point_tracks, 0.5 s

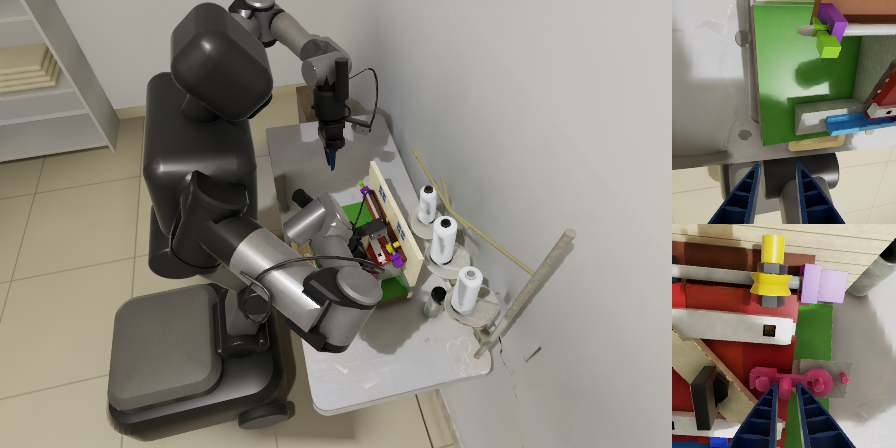R 78 107 1073, 45 41 79, 39 70 -59, 14. L -16 -176 1184, 4 77 63, 28 60 -75, 25. Camera 1085, 0 -59 -80
0: (345.6, 247.8, 0.978)
1: (362.4, 259.4, 1.083)
2: (368.0, 269.0, 1.063)
10: (328.5, 126.5, 1.108)
11: (332.7, 168.0, 1.167)
12: (328.5, 160.5, 1.201)

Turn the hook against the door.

0: (343.8, 238.9, 0.944)
1: (359.9, 249.6, 1.054)
2: (368.3, 264.1, 1.024)
10: (328.4, 126.6, 1.107)
11: (332.6, 168.1, 1.167)
12: (328.5, 160.6, 1.201)
